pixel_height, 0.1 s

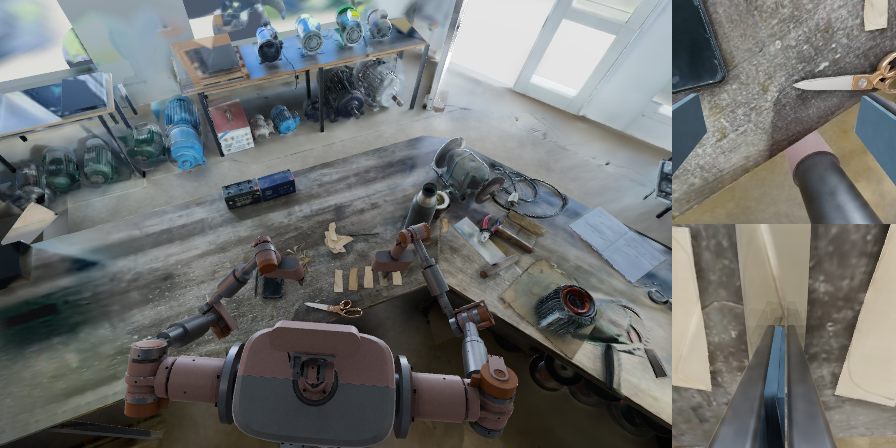R 216 1363 624, -11 99 -2, 99 11 9, 0. L -147 1217 531, 18 98 3, 97 -18 -18, 78. Camera 1388, 1 84 54, 100 -1 0

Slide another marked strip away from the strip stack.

R383272066509501497542 L290281170500500500501
